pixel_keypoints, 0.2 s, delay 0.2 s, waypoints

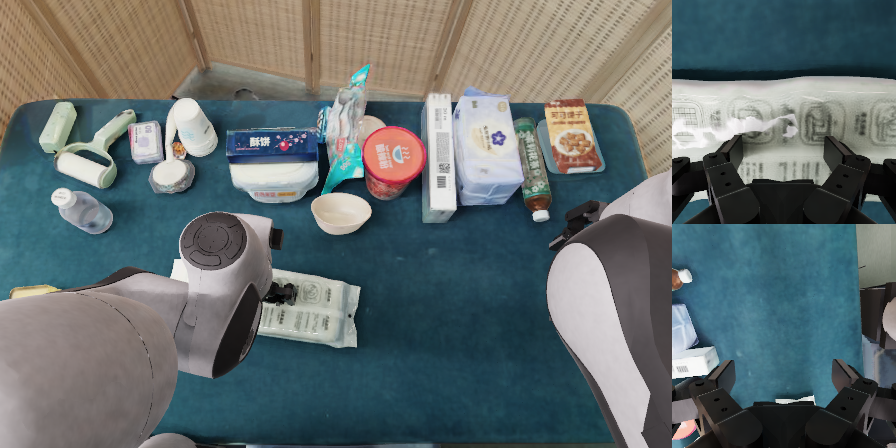R 276 72 560, -4 36 93, -17 92 -36, 85. L -137 126 787, -3 33 94, 99 14 -2, 70. Camera 852, 2 -36 -93

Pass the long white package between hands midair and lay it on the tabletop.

R768551512 L412589505446615504398605504
